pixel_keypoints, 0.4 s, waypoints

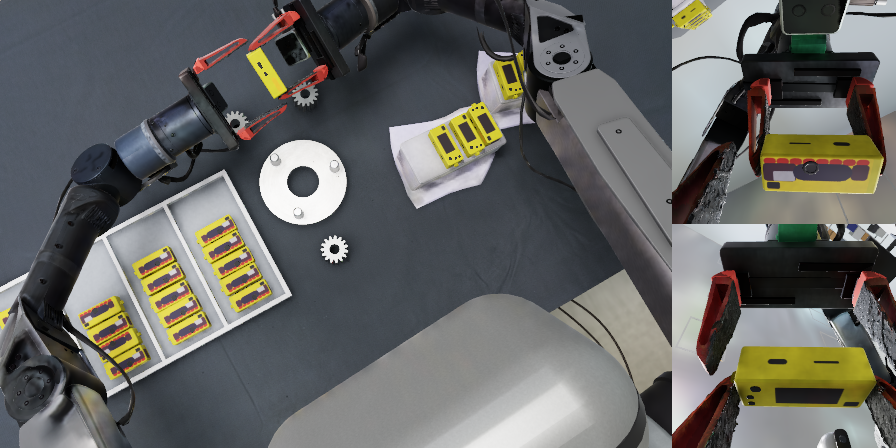R -75 -192 731, -72 62 -31, 50 77 39, 60. L -95 -183 742, 85 -53 -3, -50 -77 -39, 86. Camera 919, 0 -18 -98

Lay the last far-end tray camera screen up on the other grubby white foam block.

R534165455441212494472283480 L326372487381234486431350489
